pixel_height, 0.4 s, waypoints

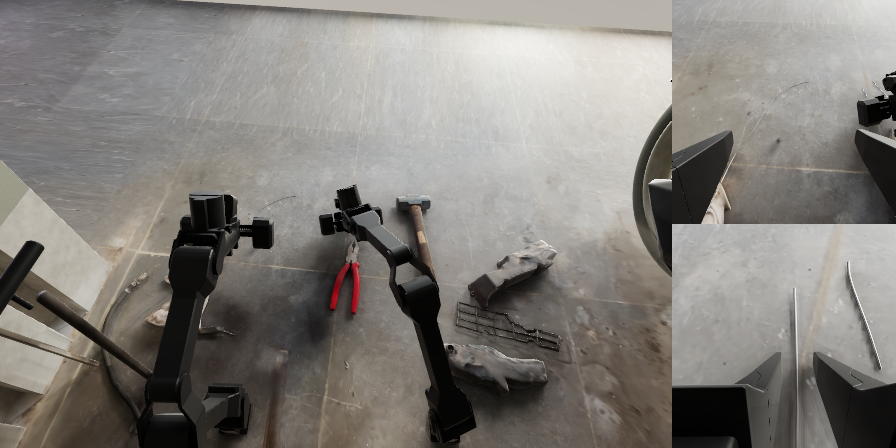R 39 959 689, -11 77 63, 98 -1 19, 21. L -220 685 483, 3 62 78, 100 1 -4, 85. Camera 973, 0 82 57, 100 0 0

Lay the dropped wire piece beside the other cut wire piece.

R347219014501500500479 L238223288
